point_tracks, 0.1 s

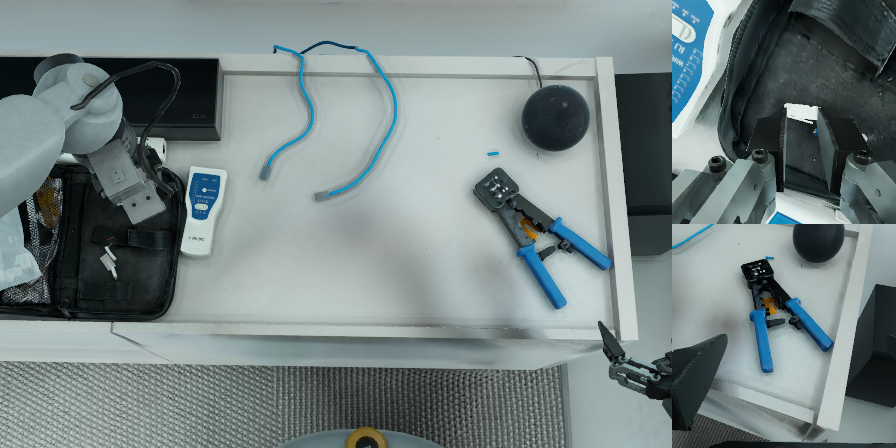R 368 106 935, -24 -63 74, 96 -27 7, 98. L -275 -36 1116, 3 32 95, -88 47 -13, 21. Camera 1091, 0 -27 -96
0: (694.0, 388.3, 0.846)
1: (591.7, 324.7, 0.930)
2: (681.6, 297.4, 0.939)
10: (123.4, 166.9, 1.003)
11: (134.9, 205.7, 1.114)
12: (160.2, 192.8, 1.119)

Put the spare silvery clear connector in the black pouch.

10: (123.3, 166.3, 1.005)
11: (141.2, 201.5, 1.118)
12: (153.6, 195.2, 1.120)
